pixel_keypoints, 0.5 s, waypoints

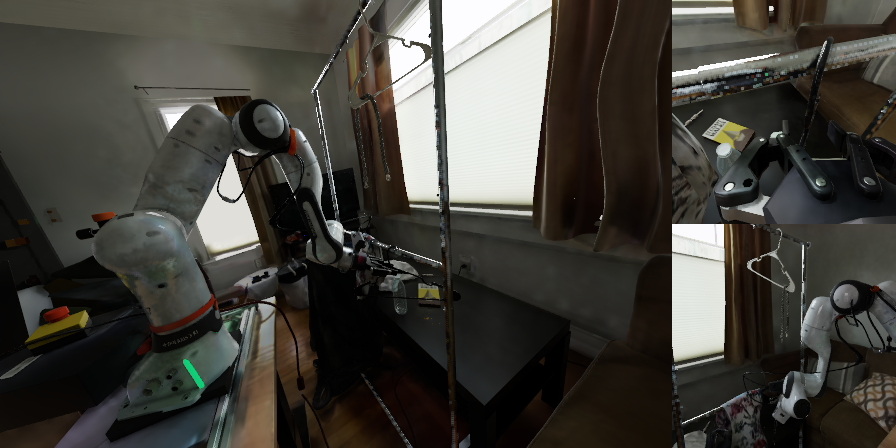R 224 178 740, 97 22 2, -3 22 -97, 54. Camera 711, -18 -96 -23

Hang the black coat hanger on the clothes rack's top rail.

R532559500558564502564578503
